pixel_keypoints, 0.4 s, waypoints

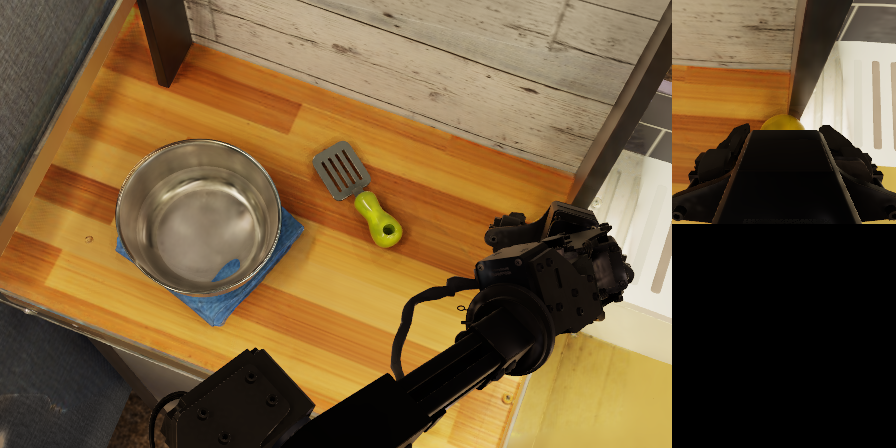R 156 13 770, 16 -16 98, 95 28 -11, 49. Camera 768, 0 -34 -94

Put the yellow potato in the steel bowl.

R723570524670505520757541522
